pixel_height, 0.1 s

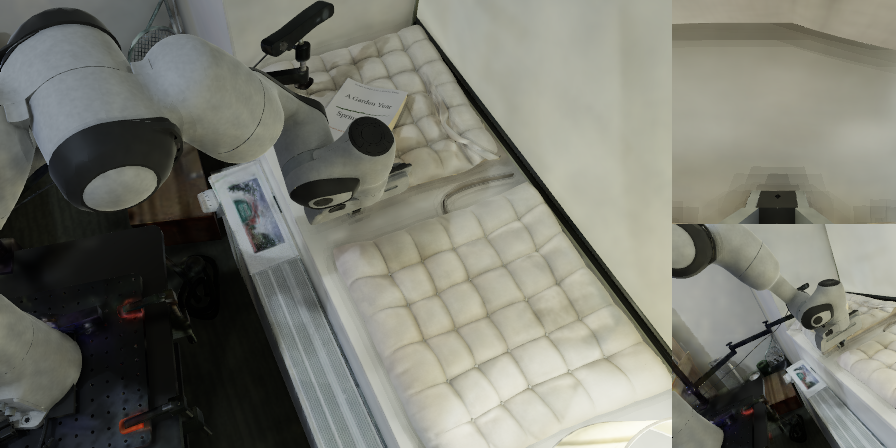R 36 916 596, -6 98 18, -92 2 -40, 0. Camera 938, 0 85 52, 100 0 0

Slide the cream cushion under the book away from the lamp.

R330202024500499503500
